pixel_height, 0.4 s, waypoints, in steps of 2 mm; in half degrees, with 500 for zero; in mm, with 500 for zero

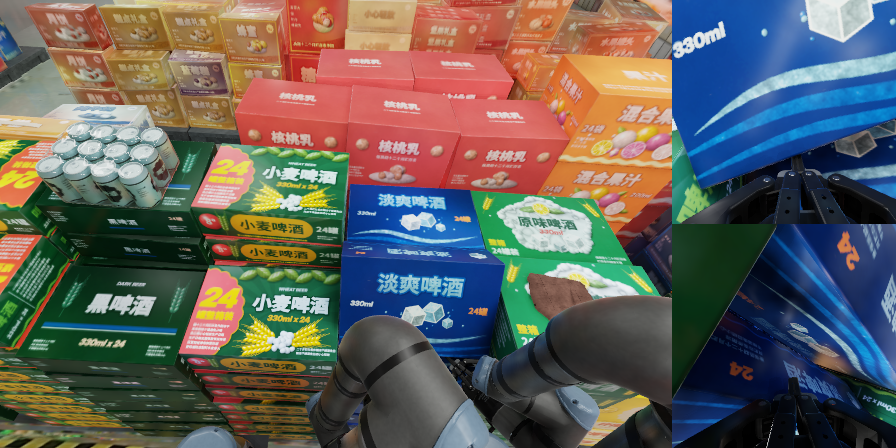R 330 918 344, -47 31 83, -70 45 -56, 0. L 128 920 356, 4 39 92, 93 33 -18, 0. Camera 1857, 2 74 67, 100 -2 0

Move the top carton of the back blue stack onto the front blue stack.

R451358475501500500501 L374355470501500499500
